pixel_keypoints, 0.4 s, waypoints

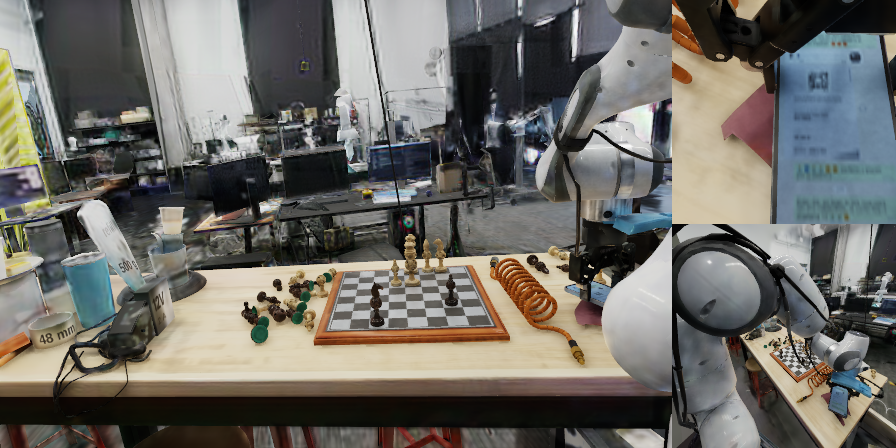R 542 146 844, 10 97 21, 95 -15 26, 79. Camera 441, -10 -96 -24

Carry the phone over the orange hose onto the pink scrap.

R766534502753622512775612500
